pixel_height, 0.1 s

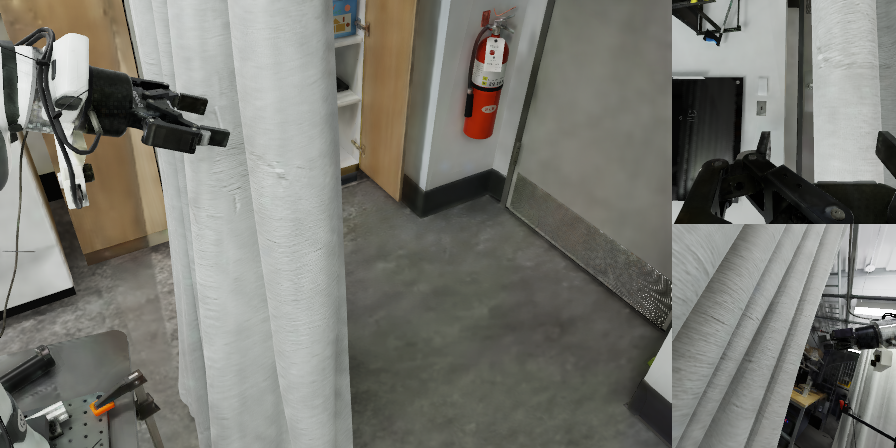R -151 381 666, 82 42 39, -44 3 90, 88. Camera 962, 0 64 77, 100 0 0

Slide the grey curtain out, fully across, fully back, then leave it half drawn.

R196099602506493495500
